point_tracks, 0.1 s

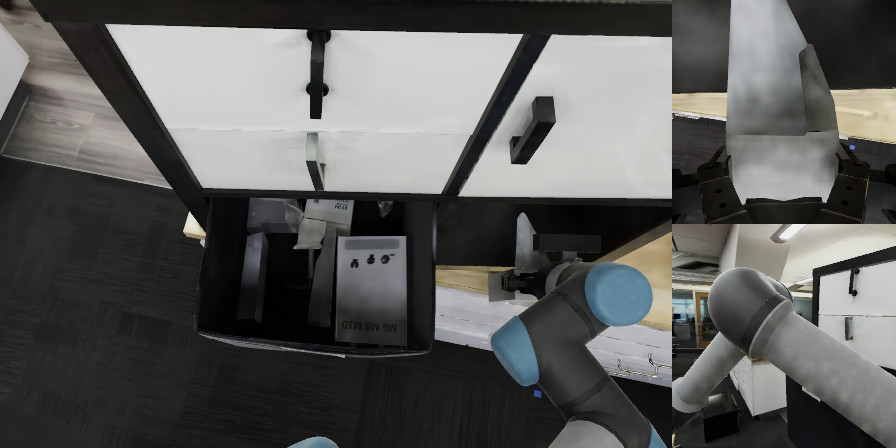R 341 102 910, 0 6 100, 100 3 0, 58. Camera 1051, 1 -34 -94
0: (559.8, 286.2, 0.790)
1: (508.1, 281.7, 0.910)
2: (552.3, 282.9, 0.909)

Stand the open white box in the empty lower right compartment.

0: (555.4, 285.4, 0.803)
1: (516.3, 272.3, 0.923)
2: (537.6, 272.9, 0.923)
